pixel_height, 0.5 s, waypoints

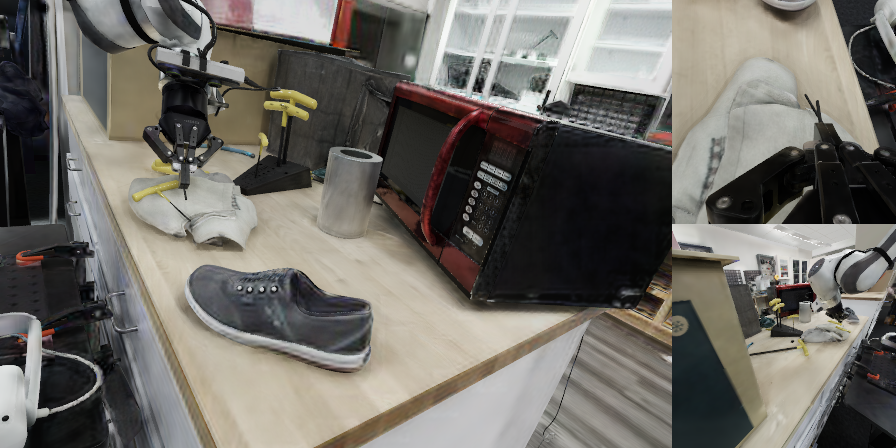R -211 224 627, 24 74 -63, -89 -9 -45, 3. Camera 307, 7 38 92, 98 -18 0

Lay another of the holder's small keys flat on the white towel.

R190186070500496501498
